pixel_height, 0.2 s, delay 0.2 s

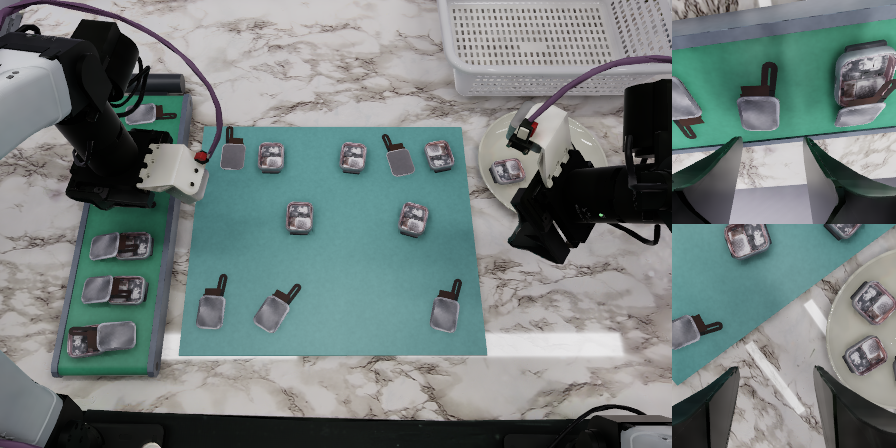R 238 593 266, -53 78 35, 57 2 82, 59. L -287 636 326, 4 100 -3, -13 -3 -99, 49. Camera 704, 1 92 40, 100 -1 0

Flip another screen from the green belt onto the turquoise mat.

R526218111500500500501 L115183057502502504499
